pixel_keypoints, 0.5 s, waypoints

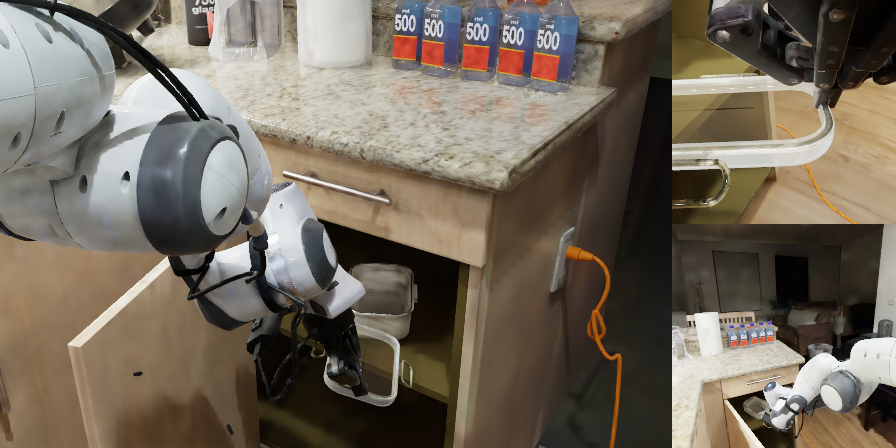R 36 248 1076, 37 85 37, -13 44 -89, 3. Camera 328, 0 -90 -43

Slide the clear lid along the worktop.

R495604394525695409528707411
